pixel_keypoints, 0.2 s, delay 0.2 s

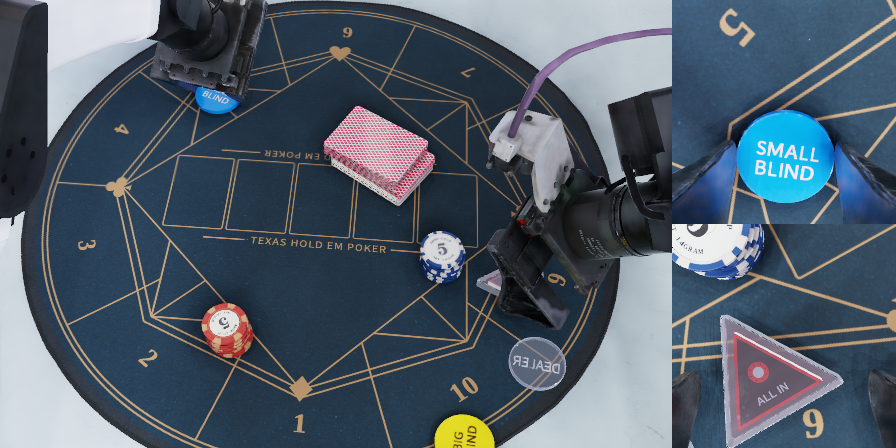R 178 37 825, -58 11 81, 54 -69 48, 86. L -127 -153 963, 16 1 99, 96 24 -16, 49. Camera 731, 0 -56 -83

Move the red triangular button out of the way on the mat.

R798548505664626505714507505 L347258500395294503372286497
